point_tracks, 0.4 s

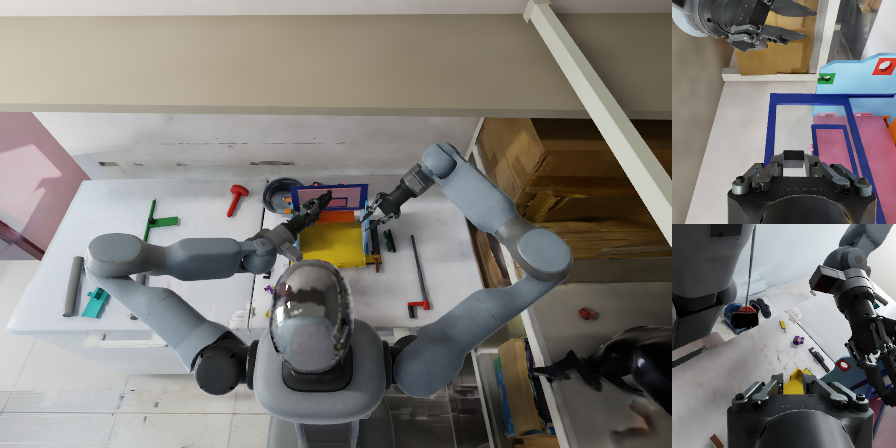R 85 7 1063, -67 60 44, -65 -76 5, 22. L -21 -88 1118, 66 -62 42, 0 56 83, 25. Camera 1177, -1 -56 -83
0: (393.0, 201.6, 1.011)
1: (368.3, 231.7, 1.062)
2: (359.3, 221.1, 1.064)
10: (303.0, 219.5, 1.068)
11: (329.4, 200.7, 1.137)
12: (329.3, 191.9, 1.099)

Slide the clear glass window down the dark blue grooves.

0: (393.1, 201.6, 1.011)
1: (368.6, 231.9, 1.062)
2: (359.2, 221.0, 1.064)
10: (303.2, 221.3, 1.076)
11: (329.4, 200.2, 1.134)
12: (329.3, 196.3, 1.118)
